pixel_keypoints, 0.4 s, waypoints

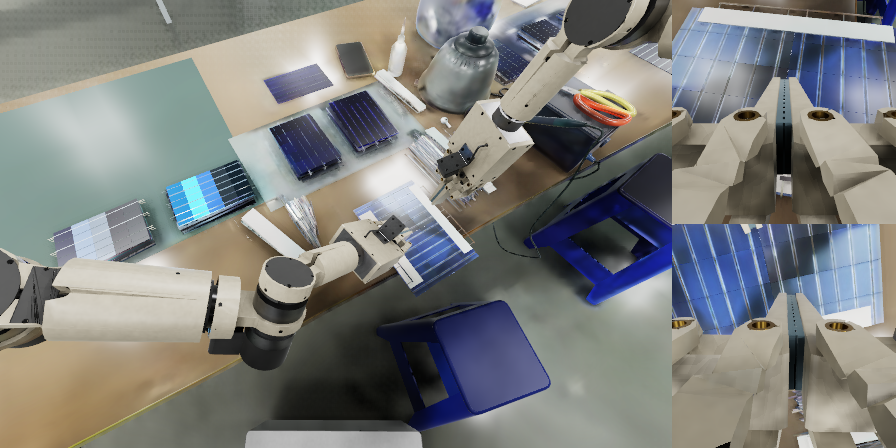R 188 -49 531, -16 45 88, -32 -86 39, 0. L 131 20 557, 59 -12 80, 63 68 -36, 0. Base. Head 0 62. Camera 542, 1 -47 -88

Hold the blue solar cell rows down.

R659411575629477562623465561 L541536511573524508567514508 B500500500 E500500
